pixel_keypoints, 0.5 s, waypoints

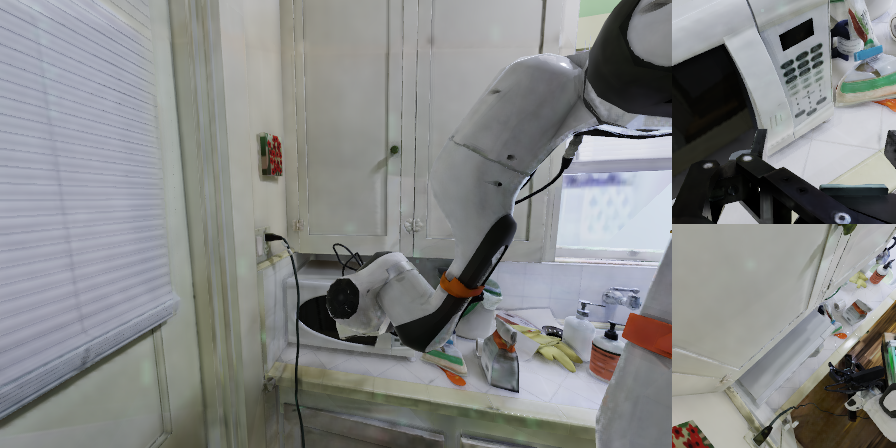R 160 292 647, 43 48 76, 75 28 -60, 88. Camera 552, -1 -99 -11

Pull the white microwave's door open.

R549661504530654497568660566
